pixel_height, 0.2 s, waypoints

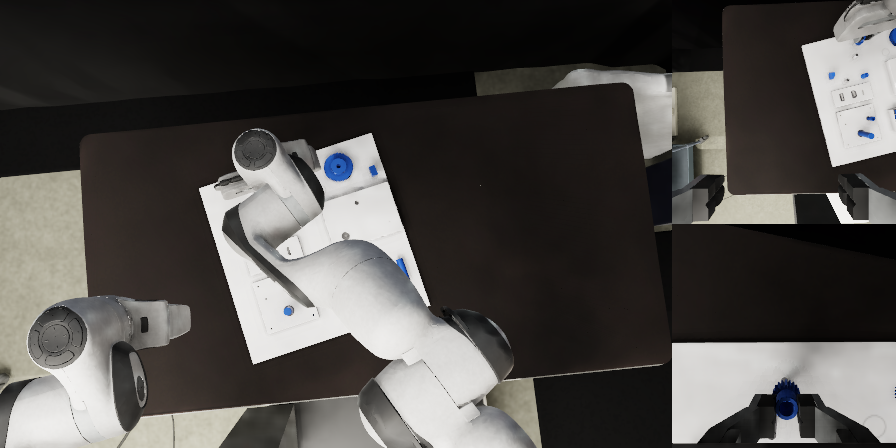R -127 1235 214, 0 100 0, 95 0 31, 15. L -323 993 -55, -2 100 1, 100 2 7, 78. Camera 1285, 0 99 10, 100 0 0

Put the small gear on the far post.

R272181049500500500494 L134321292
